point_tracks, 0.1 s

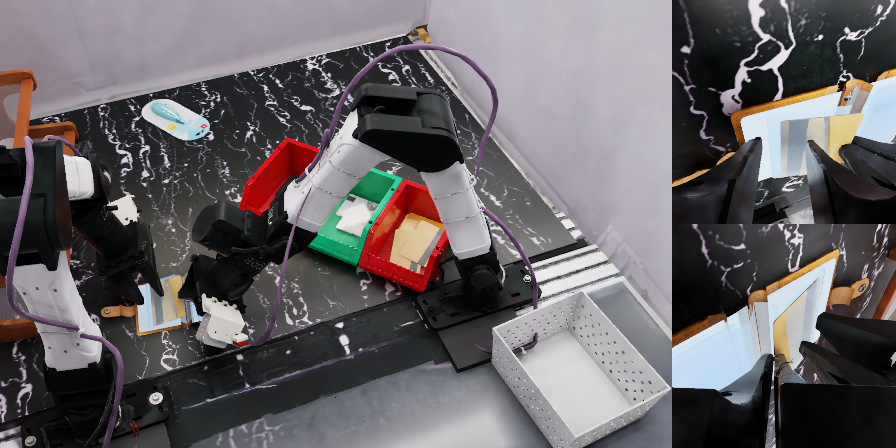R -243 117 1164, -67 62 42, -70 -34 -63, 3. L -309 108 1181, 32 59 74, 91 -40 -8, 31. Camera 964, 0 -68 -74
0: (231.1, 252.0, 1.114)
1: (191.8, 298.3, 1.171)
2: (180.1, 294.5, 1.157)
10: (107.5, 248.7, 1.092)
11: (162.1, 283.7, 1.179)
12: (134.5, 295.7, 1.183)

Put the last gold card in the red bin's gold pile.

0: (235.8, 248.7, 1.113)
1: (196.8, 295.4, 1.170)
2: (186.5, 292.1, 1.158)
10: (110.3, 253.1, 1.104)
11: (163.7, 287.9, 1.191)
12: (136.8, 299.8, 1.195)
